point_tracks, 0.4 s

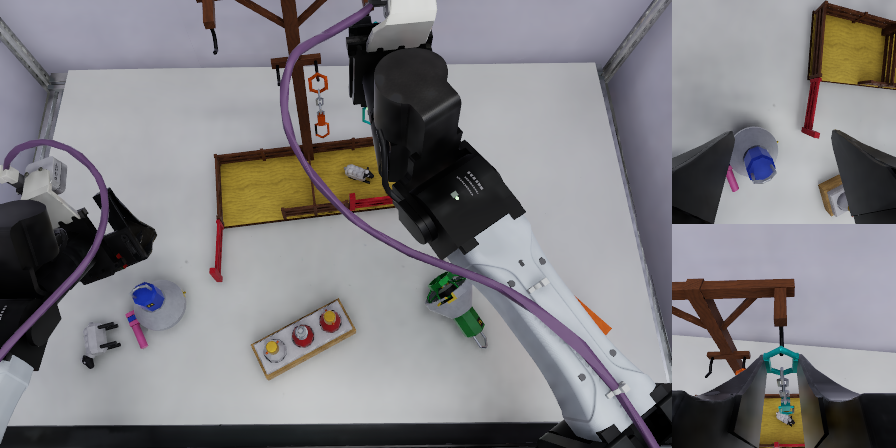R 44 -209 594, -12 -89 44, 99 -11 4, 27. L -309 23 757, 7 -46 88, 92 -31 -23, 87. Camera 899, -2 -37 -93
0: (393.1, 124.5, 0.541)
1: (354.7, 40.3, 0.593)
2: (395.6, 36.2, 0.595)
10: (78.8, 287.2, 0.651)
11: (151.7, 228.3, 0.745)
12: (90.1, 250.8, 0.769)

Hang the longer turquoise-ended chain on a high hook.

0: (391.6, 125.5, 0.544)
1: (365.5, 41.2, 0.597)
2: (383.0, 39.3, 0.598)
10: (78.8, 287.2, 0.651)
11: (151.6, 228.2, 0.744)
12: (90.1, 250.7, 0.769)
